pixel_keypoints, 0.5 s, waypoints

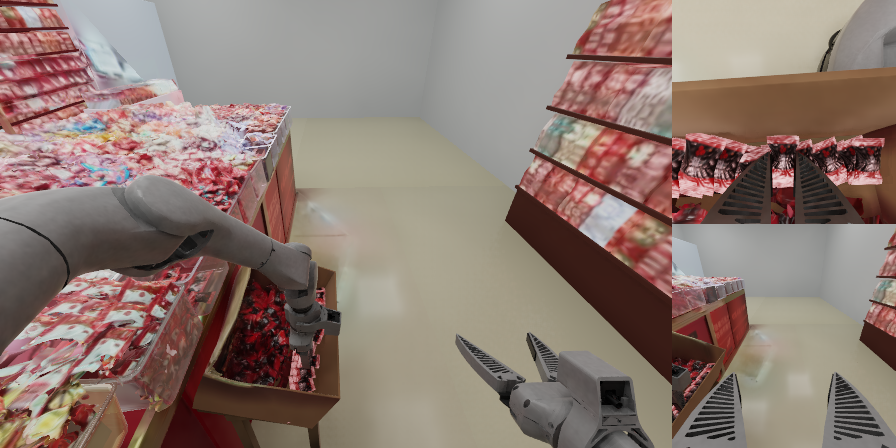R 288 211 491, -1 -21 98, 100 -2 1, 119. L -81 394 790, 0 83 55, -5 55 -83, 29. Base. Camera 550, 0 -83 -55

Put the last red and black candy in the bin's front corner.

R709755501620675501696672501 L469661484471709490473690482 B500500500
